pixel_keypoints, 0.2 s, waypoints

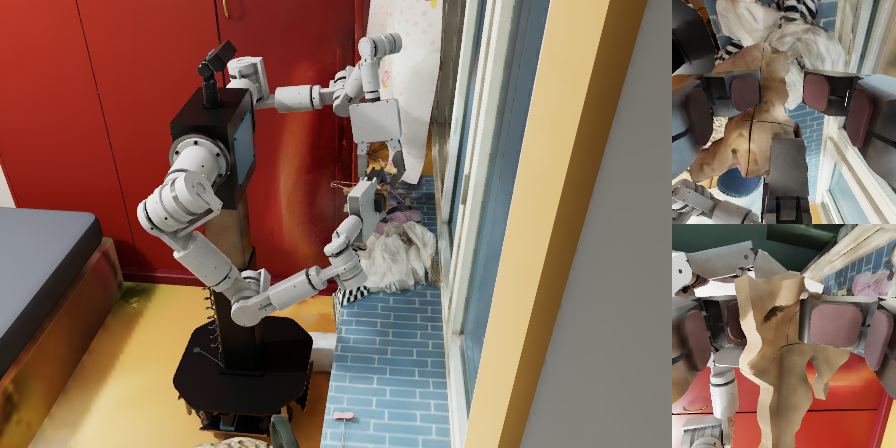R 155 -126 1927, 35 -41 84, 6 91 42, 4. L 161 -125 1963, 14 94 32, 95 -4 -31, 26. Camera 1276, 0 -83 -56

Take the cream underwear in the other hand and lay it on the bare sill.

R536464500547440502547447499 L544390499560442496535444502
